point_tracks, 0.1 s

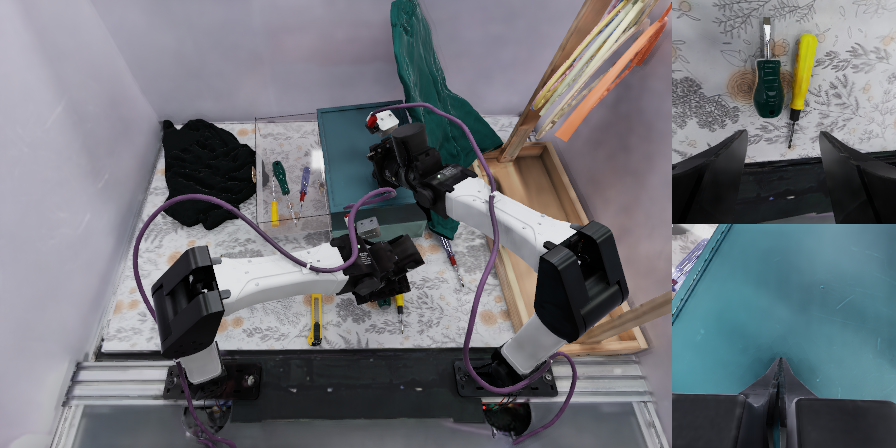R 89 -117 852, -43 -34 84, 85 -48 24, 0. L 103 139 802, 22 11 97, 94 -30 -18, 56. Camera 853, -3 -52 -85
0: (406.4, 186.0, 0.752)
1: (371.8, 174.3, 0.850)
2: (379.0, 170.4, 0.854)
10: (377.6, 293.1, 0.686)
11: (401.6, 284.3, 0.795)
12: (367.2, 293.9, 0.809)

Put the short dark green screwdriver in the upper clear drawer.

0: (406.8, 193.5, 0.763)
1: (373.6, 185.9, 0.865)
2: (380.7, 182.0, 0.870)
10: (377.8, 295.2, 0.695)
11: (400.8, 288.1, 0.805)
12: (366.5, 297.6, 0.818)
